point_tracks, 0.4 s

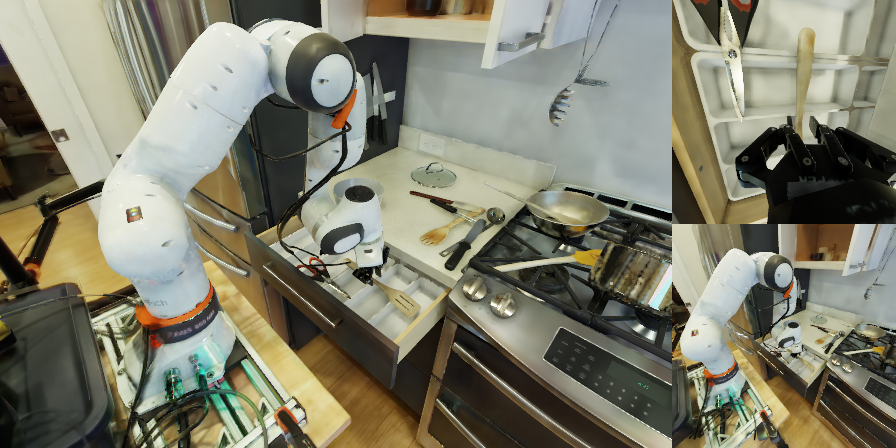R 115 163 1004, 17 68 71, 70 -59 40, 35. Camera 627, -3 -82 -58
0: (370.0, 253.2, 0.918)
1: (367.8, 283.6, 0.993)
2: (379.7, 271.6, 1.015)

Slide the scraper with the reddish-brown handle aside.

0: (367.9, 224.9, 0.872)
1: (366.6, 259.1, 0.946)
2: (378.6, 246.6, 0.969)
